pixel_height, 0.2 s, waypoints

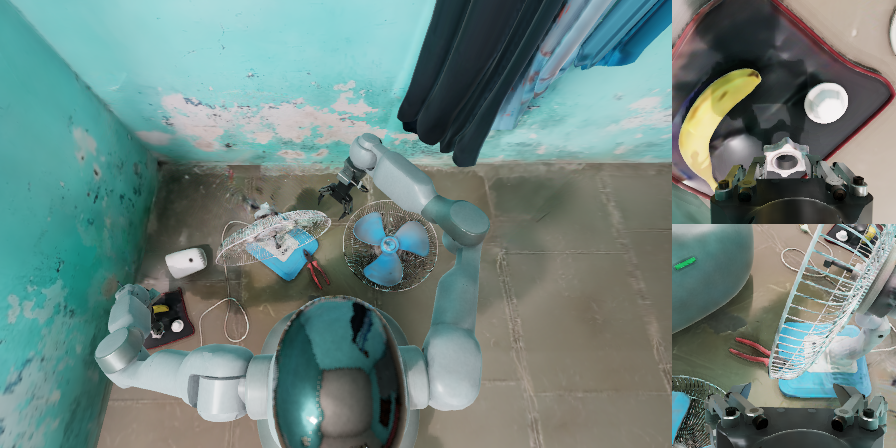R -24 1095 442, -38 87 -30, -78 -14 61, 89. L -724 1413 47, -14 94 -32, 87 -4 -48, 39. Camera 1450, 0 94 34, 100 0 0

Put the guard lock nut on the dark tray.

R329212355500500500501 L157331032500500501489
